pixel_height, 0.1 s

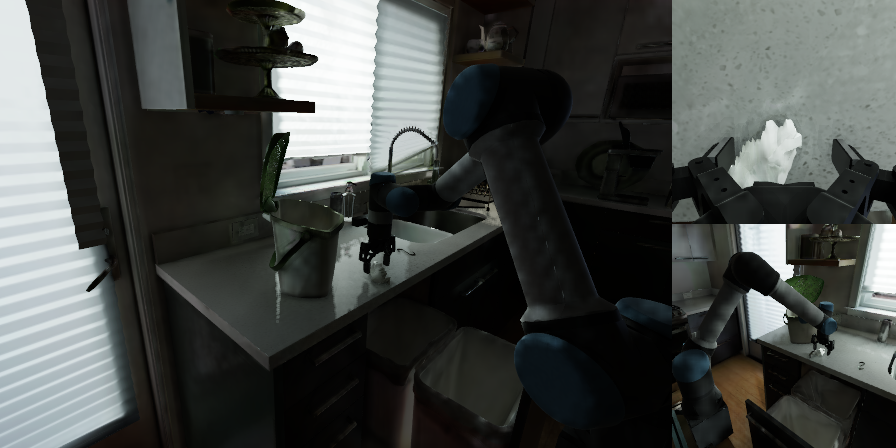R 143 456 1004, 0 100 0, 75 0 66, 85. Camera 479, 1 30 95, 100 -3 0

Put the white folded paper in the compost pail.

R377267023500500500460
